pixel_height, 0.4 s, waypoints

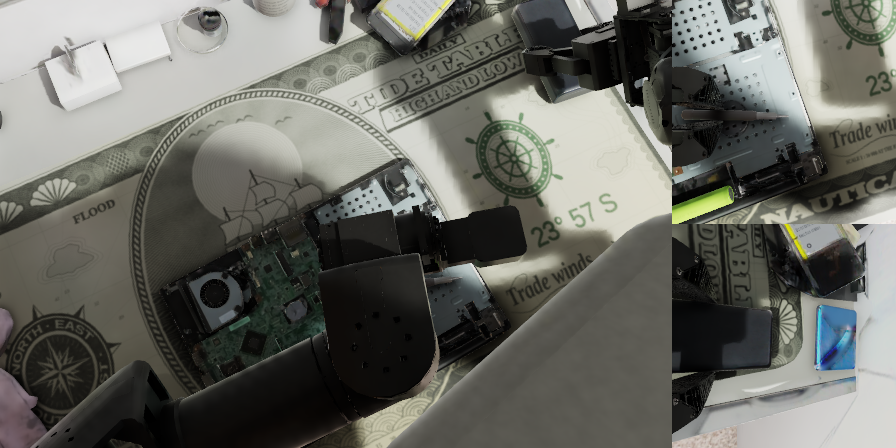R 283 854 462, -21 82 54, 93 0 36, 67. L 73 840 143, 17 98 3, 15 0 -99, 10. Camera 870, 0 97 25, 100 0 0

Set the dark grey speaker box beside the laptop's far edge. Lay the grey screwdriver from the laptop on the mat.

R557043025500500500459 L398285038500500500490
